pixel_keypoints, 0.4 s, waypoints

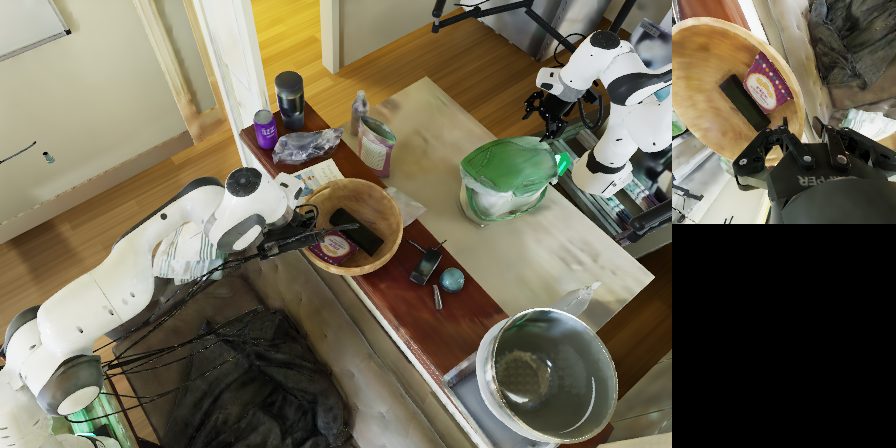R -95 26 1197, 24 32 92, -94 32 14, 49. Camera 1498, 0 -50 -86

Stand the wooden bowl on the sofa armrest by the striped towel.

R448492499467513502461517496
